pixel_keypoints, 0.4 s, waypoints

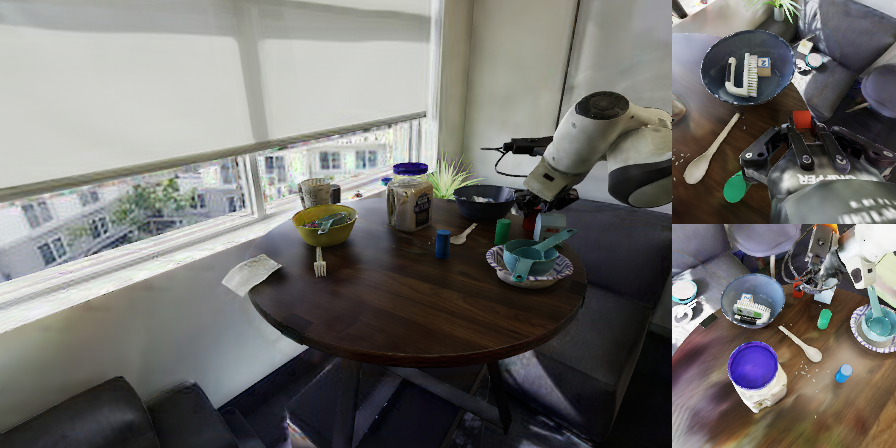R 500 -28 853, 16 49 86, 98 0 -19, 29. Camera 374, -7 -93 -37

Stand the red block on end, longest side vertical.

R713442502692483498700483505
